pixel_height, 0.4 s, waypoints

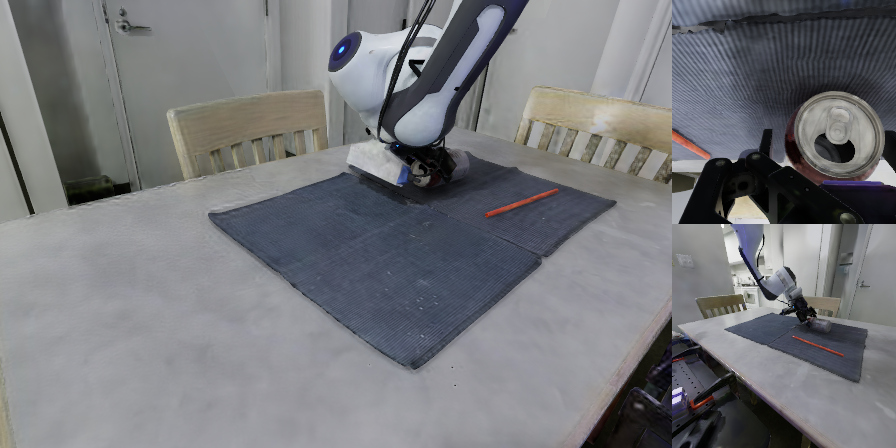R 212 300 796, 57 70 43, -60 0 80, 88. Camera 330, 2 48 88, 100 -4 0

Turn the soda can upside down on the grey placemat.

R440151073478500528499
